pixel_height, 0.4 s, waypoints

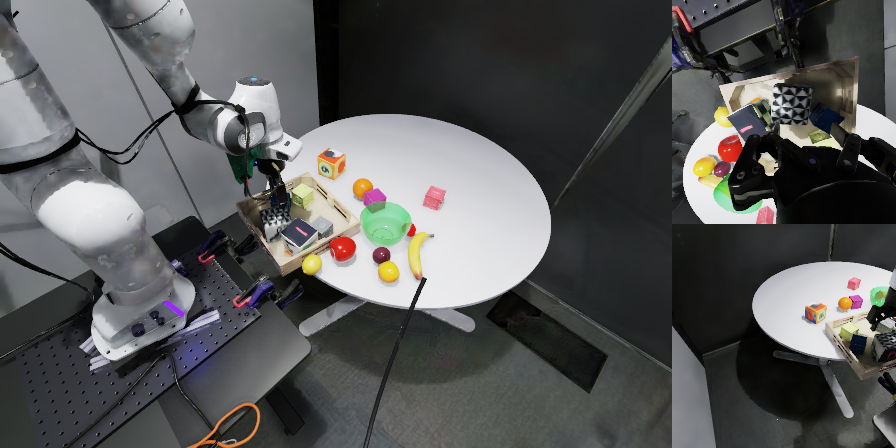R -174 634 669, 0 100 -1, -41 1 91, 88. Camera 758, 0 75 67, 100 0 0

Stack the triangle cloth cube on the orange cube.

R270209115501508500499
